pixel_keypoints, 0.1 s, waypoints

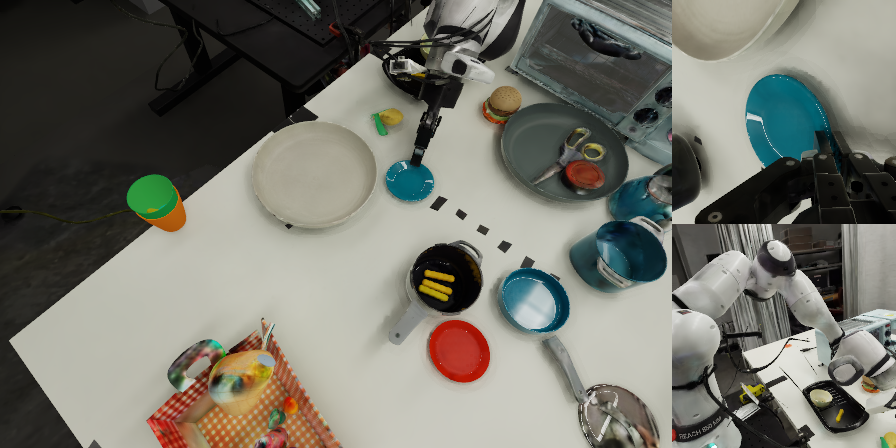R 167 -134 779, -25 88 42, 29 -34 89, 7. Camera 654, 0 -45 -89

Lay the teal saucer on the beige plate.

R600314499579403504580400496
